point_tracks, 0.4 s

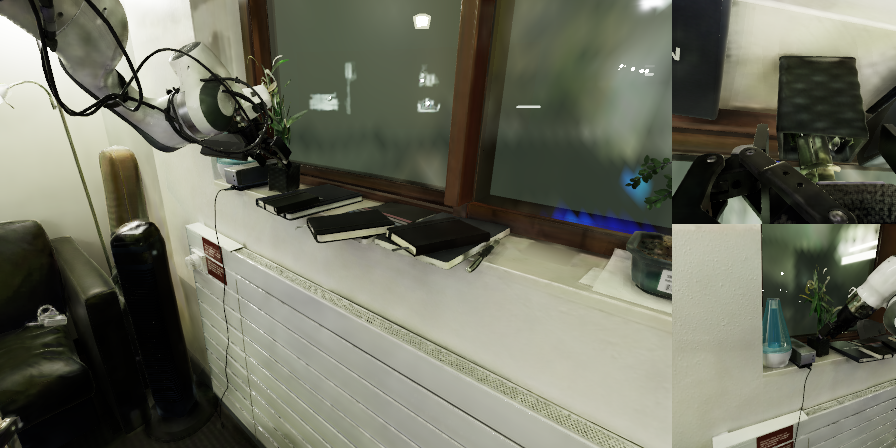R -155 -151 939, 37 50 78, -85 -17 51, 80. Camera 250, -2 -94 -34
0: (250.7, 133.5, 0.846)
1: (291.3, 167.5, 0.914)
2: (261.9, 164.2, 0.965)

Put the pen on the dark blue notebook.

0: (261.1, 124.4, 0.768)
1: (301.9, 167.9, 0.826)
2: (270.3, 163.7, 0.880)
